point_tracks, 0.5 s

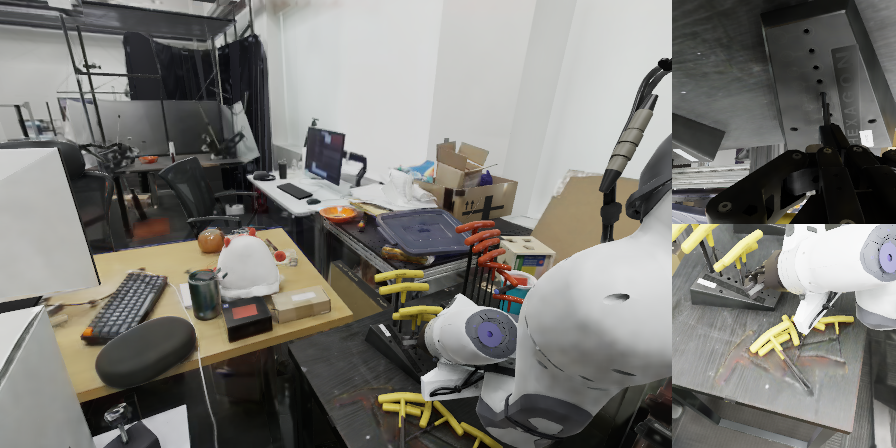R 199 284 783, -7 37 93, -100 3 -9, 3. Camera 618, 1 -93 -36
0: (436.9, 340.1, 0.672)
1: (423.5, 341.9, 0.784)
2: (414.2, 342.5, 0.782)

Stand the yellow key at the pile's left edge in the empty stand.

0: (435.2, 342.4, 0.675)
1: (421.6, 343.7, 0.787)
2: (413.5, 344.3, 0.785)
